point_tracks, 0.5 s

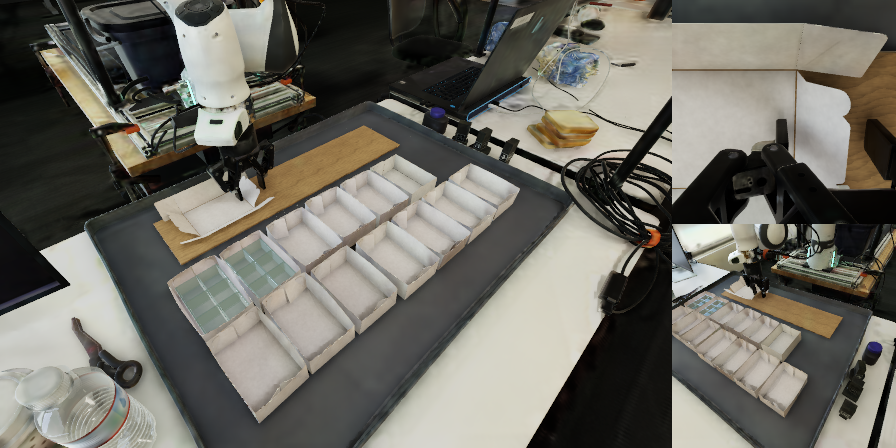R -187 -74 712, 0 66 75, 74 -50 44, 54. Camera 469, 1 -70 -72
0: (237.9, 143.7, 0.622)
1: (235.4, 198.0, 0.696)
2: (264.6, 182.5, 0.729)

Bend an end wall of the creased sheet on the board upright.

0: (230.1, 138.3, 0.608)
1: (237.0, 191.0, 0.688)
2: (250.9, 183.7, 0.704)
